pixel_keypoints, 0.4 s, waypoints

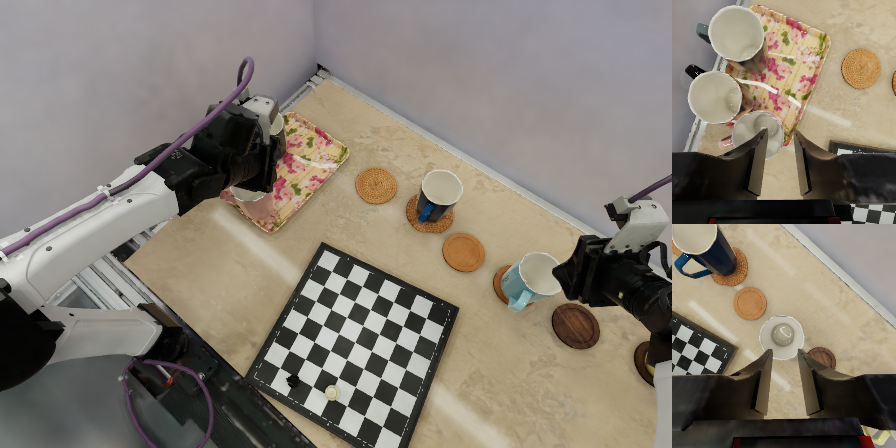R 383 74 592, -4 -36 93, 100 -6 2, 34. L -139 -100 708, 23 -31 92, 95 26 -15, 34. Camera 762, -1 -42 -91

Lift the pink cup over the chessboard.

R791632500716569500750566500 L407465586447448573420438573
